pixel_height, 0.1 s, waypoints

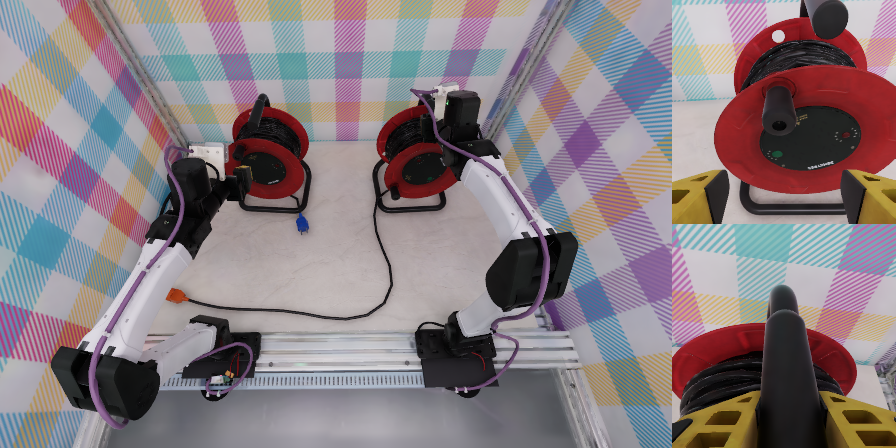R 252 539 632, 2 40 92, 99 -15 4, 27. L -262 563 484, 7 37 93, 100 0 -7, 59. Camera 858, -1 86 50, 100 1 0

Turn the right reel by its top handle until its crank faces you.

R439119323499506500519 L233171291501500500501
